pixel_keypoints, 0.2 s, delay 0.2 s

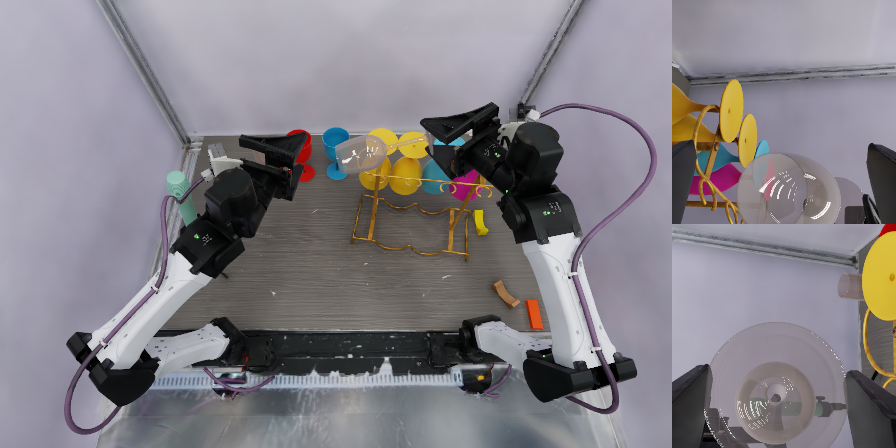R 182 -167 670, -47 -69 55, 32 45 83, 69. L -76 -137 691, 27 -80 53, 13 -52 -85, 87. Camera 973, -3 -49 -87

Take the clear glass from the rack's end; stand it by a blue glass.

R626426511590339511589382496 L446473509466369496471427504
